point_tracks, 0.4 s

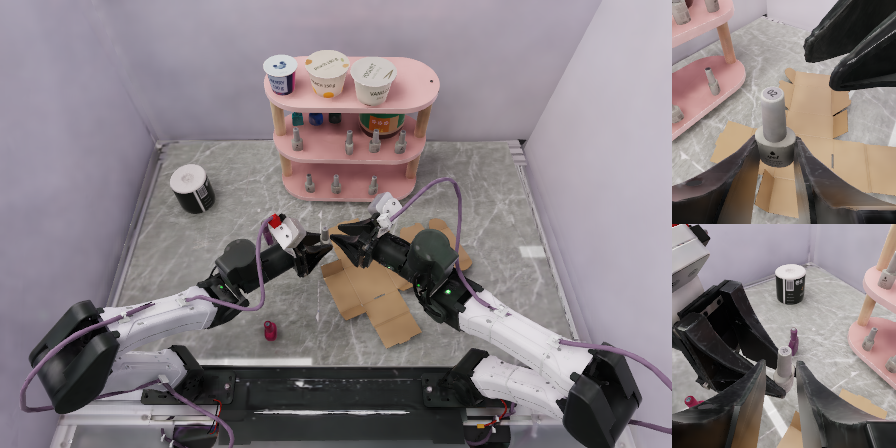R 7 14 796, -83 -50 25, 55 -70 45, 27. L -26 37 864, 83 -48 28, 56 69 -46, 27. Camera 966, 0 -54 -84
0: (393.3, 263.6, 0.765)
1: (332.9, 240.0, 0.785)
2: (346.1, 223.0, 0.806)
10: (274.0, 270.5, 0.830)
11: (330.0, 249.5, 0.853)
12: (317.8, 233.5, 0.875)

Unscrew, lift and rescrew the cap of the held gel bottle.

0: (392.7, 264.2, 0.766)
1: (332.7, 240.4, 0.787)
2: (345.9, 223.7, 0.808)
10: (274.0, 270.4, 0.830)
11: (326.4, 244.6, 0.859)
12: (321.3, 237.9, 0.868)
